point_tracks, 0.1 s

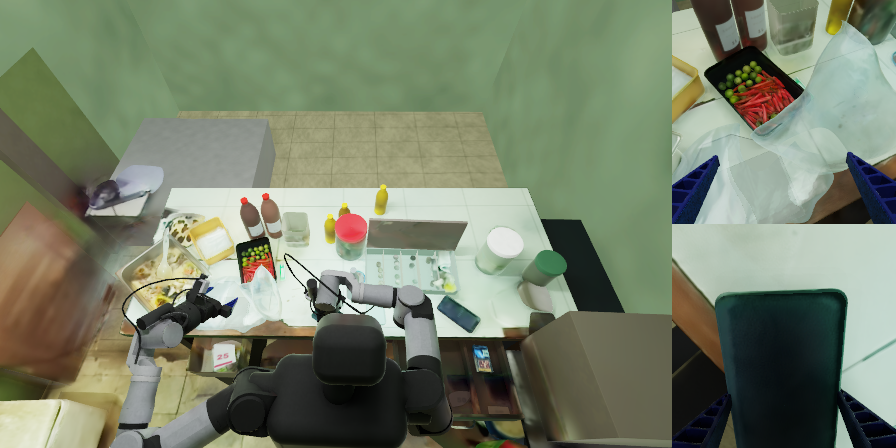R -16 370 1305, -3 54 84, 58 -67 45, 81. L -395 245 1164, 36 -26 90, 91 31 -27, 103. Camera 1337, -2 -57 -82
0: (332.6, 308.0, 1.204)
1: (324.2, 328.4, 1.282)
2: (339.3, 307.9, 1.328)
10: (198.8, 310.7, 1.057)
11: (238.2, 300.2, 1.147)
12: (209.5, 287.4, 1.181)

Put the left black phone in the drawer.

0: (336.0, 309.0, 1.191)
1: (328.1, 327.7, 1.273)
2: (341.3, 309.8, 1.312)
